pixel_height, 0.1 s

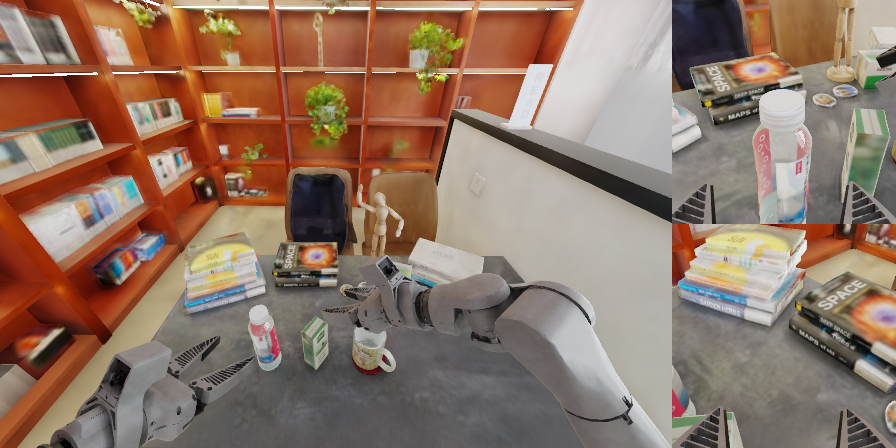R 7 483 392, -60 61 52, 67 2 74, 74. L -203 478 269, 36 50 79, 91 0 -42, 85. Base. Camera 649, 0 55 84, 100 0 0

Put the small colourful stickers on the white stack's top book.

R339299157496503498501 L232352171500500500501 B500500500
